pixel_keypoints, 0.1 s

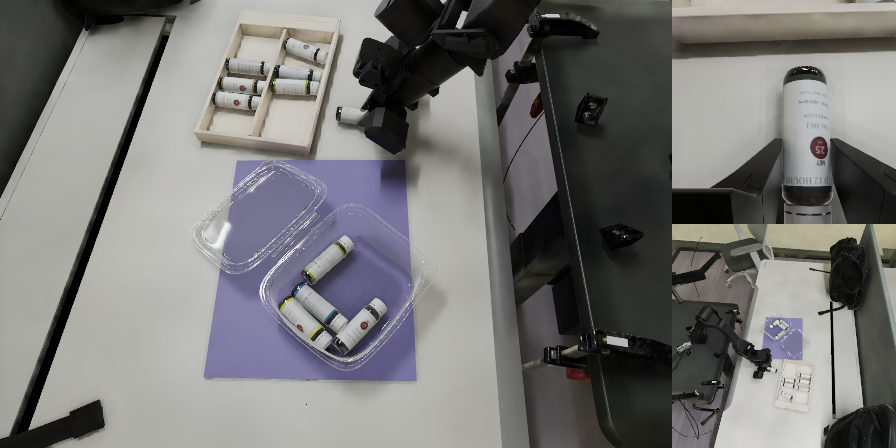R 47 -172 710, -55 27 79, 21 -87 44, 22. Camera 577, -2 -45 -89

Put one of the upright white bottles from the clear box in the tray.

R584255460528334467532307465
